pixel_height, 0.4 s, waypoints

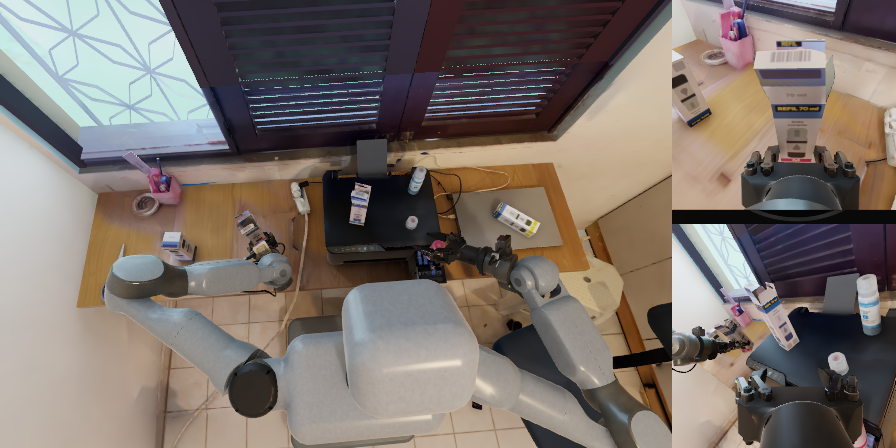R 247 992 364, -73 49 47, 67 39 64, 77. L -279 1193 449, -39 68 62, 81 -7 58, 51. Camera 1284, 0 92 39, 100 0 0

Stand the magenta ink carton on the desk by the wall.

R368236287493489500499 L269227105518529501496
